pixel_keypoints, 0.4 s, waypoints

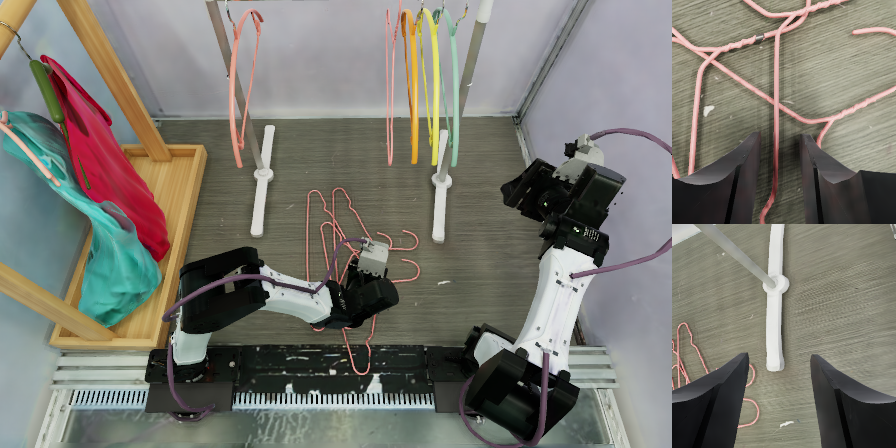R 366 -66 817, -2 -54 84, 93 30 21, 49. L 79 138 981, 30 -38 87, 94 28 -20, 30. Camera 941, -1 -49 -87

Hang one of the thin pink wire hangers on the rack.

R707498501664442500696459502 L520628501536589506528585499
